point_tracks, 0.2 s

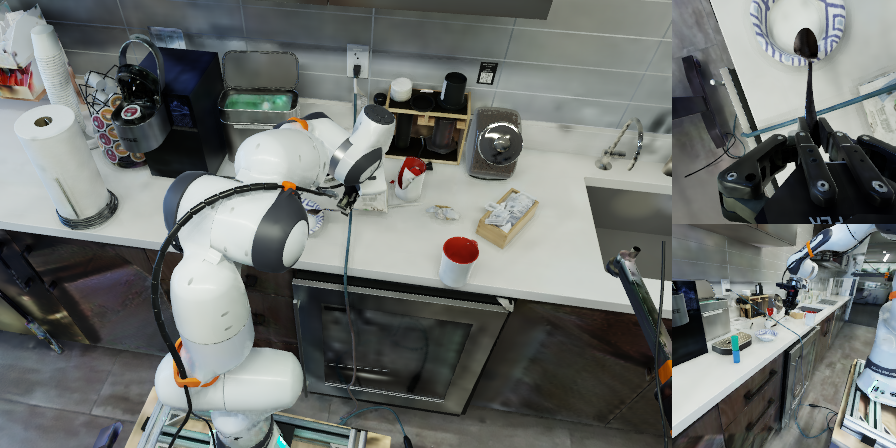R 30 -39 1330, -18 56 81, 48 -67 57, 17. Camera 1112, 0 -66 -75
0: (357.0, 180.2, 1.232)
1: (344.0, 213.6, 1.319)
2: (350.6, 204.3, 1.340)

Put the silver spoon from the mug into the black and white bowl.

0: (339.2, 187.5, 1.248)
1: (326.3, 214.6, 1.344)
2: (330.9, 210.1, 1.354)
